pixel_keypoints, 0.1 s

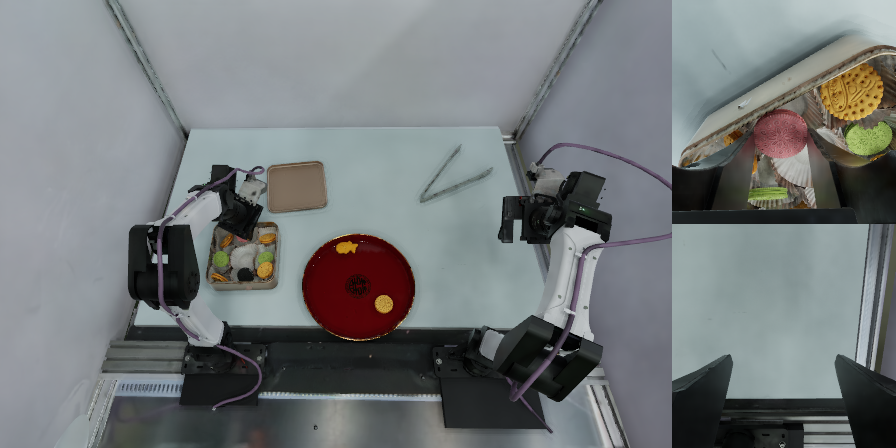R 430 22 855, 2 -7 100, 100 0 -2, 85. L -262 24 1044, 16 21 96, 88 40 -24, 43. Camera 959, -2 -51 -86

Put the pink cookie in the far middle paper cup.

R712523500661514500706514500 L389499501416518502402507500
